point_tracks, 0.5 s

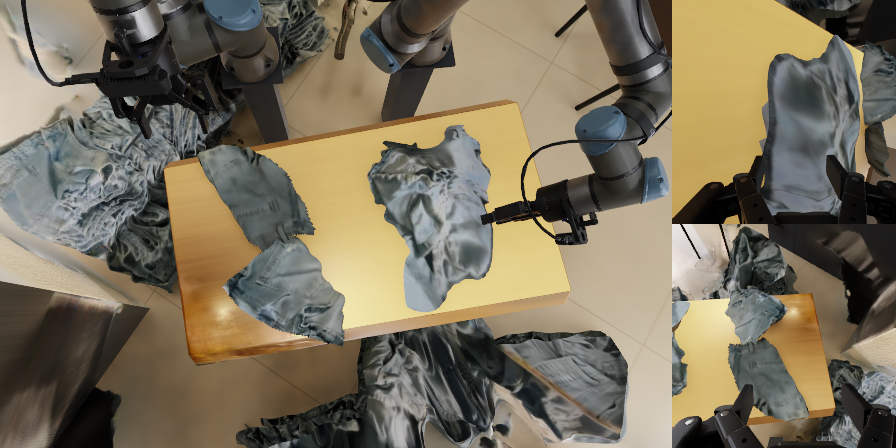R -255 -146 723, 3 62 78, -99 9 -4, 88. L 347 -9 999, -70 25 67, -69 0 -72, 68. Camera 1666, 0 -17 -98
0: (151.6, 66.6, 0.629)
1: (211.4, 130.4, 0.724)
2: (144.2, 136.3, 0.721)
10: (545.9, 205.0, 0.918)
11: (482.4, 219.7, 0.967)
12: (499.9, 219.9, 1.031)

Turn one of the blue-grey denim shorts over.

10: (544.5, 205.5, 0.924)
11: (481.4, 220.1, 0.973)
12: (499.0, 220.2, 1.036)
